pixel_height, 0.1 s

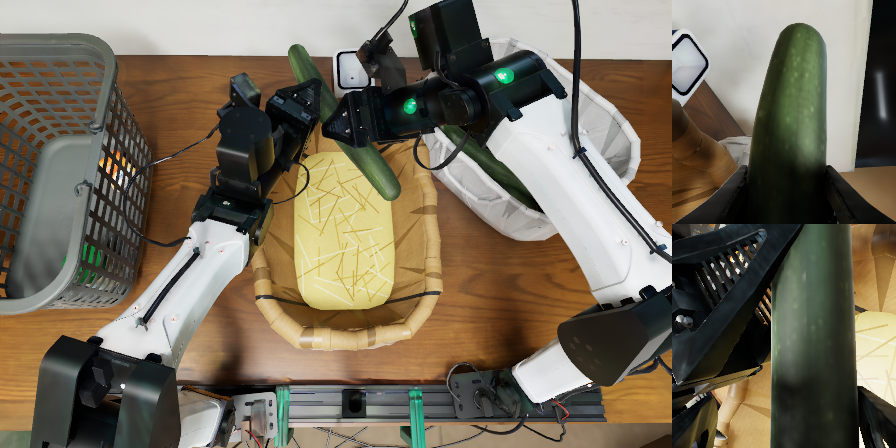R 18 497 317, -73 66 16, 65 61 44, 63. L -29 509 384, 42 17 89, 25 -97 7, 34. Camera 789, 1 94 33, 100 -2 0

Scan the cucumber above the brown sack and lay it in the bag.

R342133277496500498499 L312095281500501499466
